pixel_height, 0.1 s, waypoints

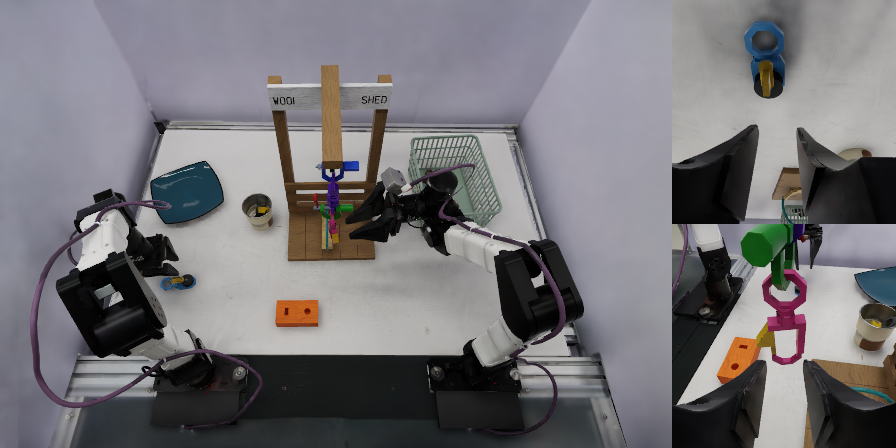R 45 736 432, -98 0 -19, -19 2 98, 29. L -383 870 398, 1 100 2, -20 -2 98, 31. Camera 956, 1 86 51, 100 -1 0

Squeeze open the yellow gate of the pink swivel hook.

R353226220501501500501 L171269086496499500501
